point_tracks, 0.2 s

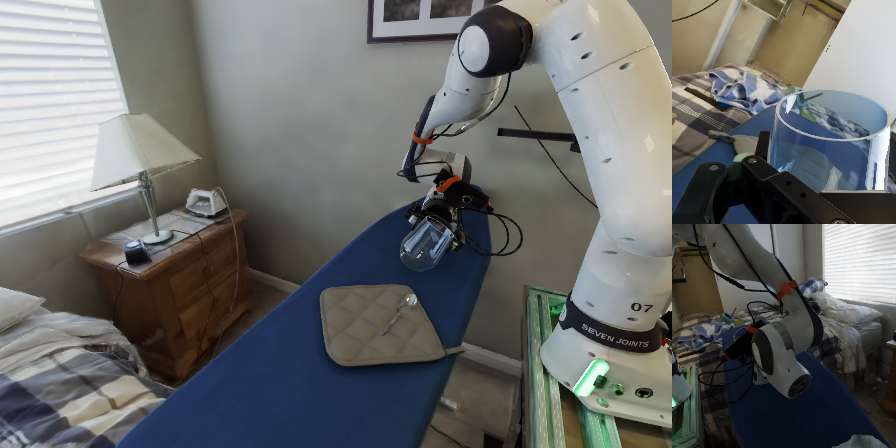R 204 31 698, -37 36 -85, -82 -56 11, 81. Camera 435, -2 -90 -43
0: (437.1, 218.6, 0.800)
1: (451.5, 251.7, 0.692)
2: (411.3, 224.9, 0.704)

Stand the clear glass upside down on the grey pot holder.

0: (436.9, 218.0, 0.799)
1: (443.5, 245.9, 0.693)
2: (418.9, 229.6, 0.700)
